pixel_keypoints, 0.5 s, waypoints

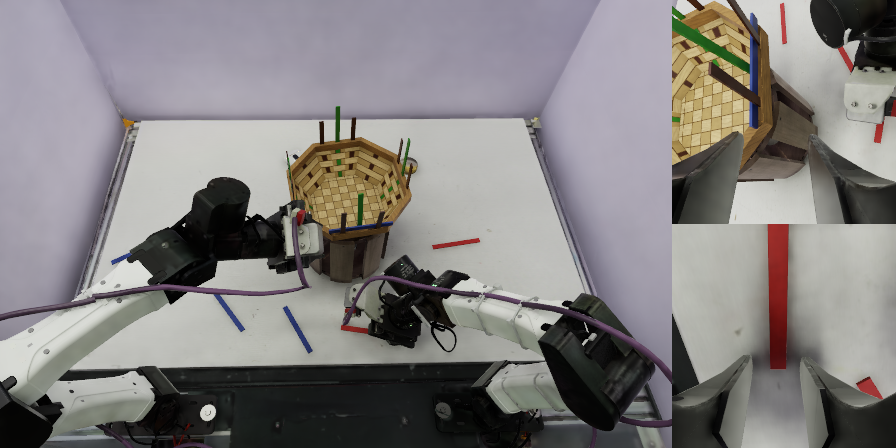R 116 226 942, -42 44 79, 14 -83 54, 32. L -29 28 753, 89 -2 45, 10 98 -15, 44. Camera 927, 1 -55 -84

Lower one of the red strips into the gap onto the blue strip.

R589639505555670514556656495 L412529500484556500481495500
